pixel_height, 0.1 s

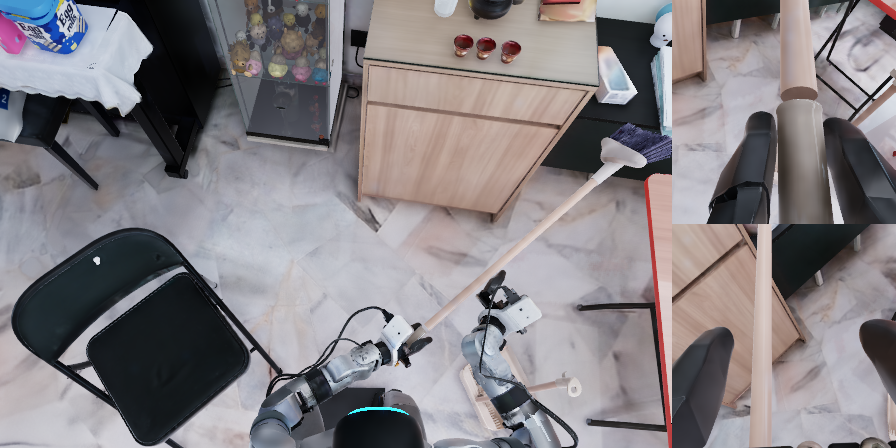R 360 975 241, 57 41 71, 65 30 -70, 68. L 188 1090 171, 83 41 38, 53 -36 -77, 22. Camera 1869, -1 93 37, 100 1 0

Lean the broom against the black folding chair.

R515291898501500499501 L422334780500500500478
